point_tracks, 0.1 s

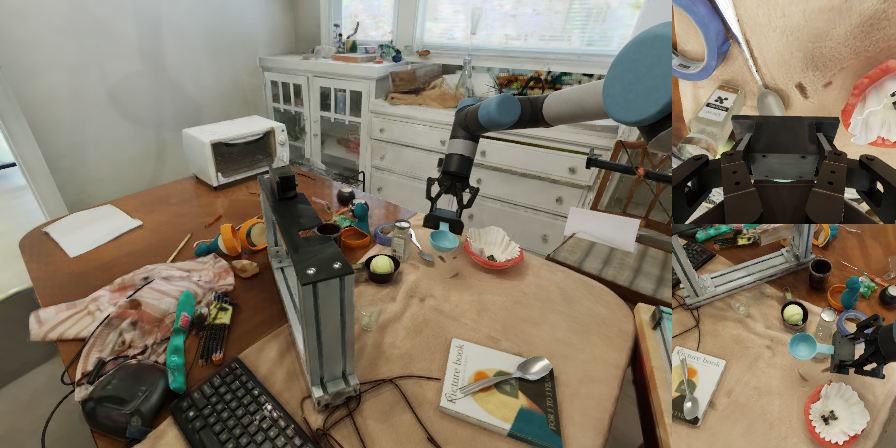R 290 -25 916, -23 97 5, 96 24 -16, 51. Camera 579, -2 -86 -51
0: (456.1, 170.6, 0.911)
1: (431.5, 211.6, 0.922)
2: (458.4, 217.8, 0.911)

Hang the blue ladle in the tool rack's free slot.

0: (457.2, 163.5, 0.900)
1: (439.8, 206.7, 0.909)
2: (451.6, 209.5, 0.905)
